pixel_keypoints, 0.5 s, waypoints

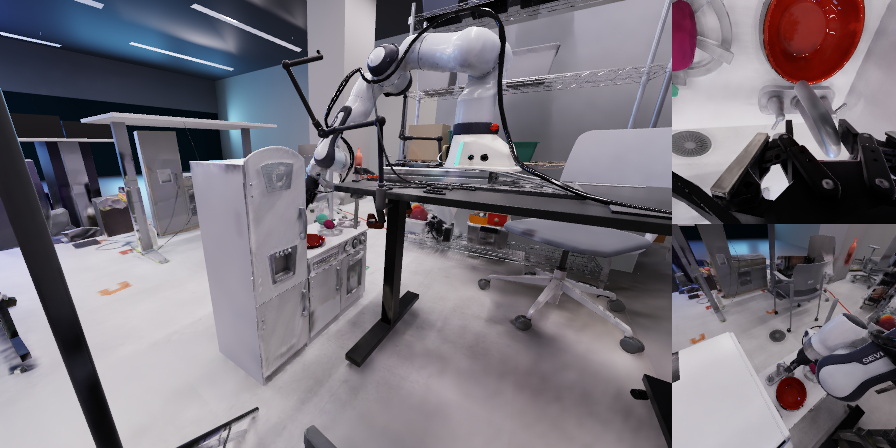R -164 -69 1227, -40 90 20, -42 1 -91, 53. Camera 434, 0 -96 -29

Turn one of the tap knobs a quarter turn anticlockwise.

R471443521463476521460478517
